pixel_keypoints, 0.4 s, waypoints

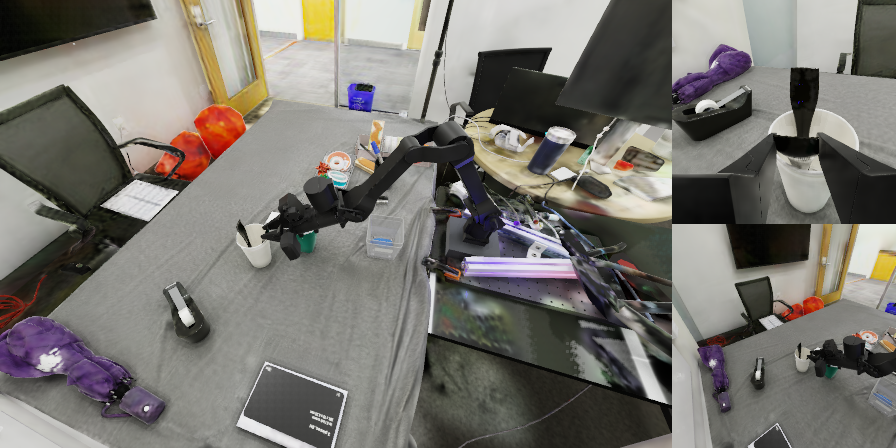R -181 22 687, -95 26 16, -7 -70 71, 25. Camera 667, 0 -67 -74

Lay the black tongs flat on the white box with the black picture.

R469421320417454327420438326
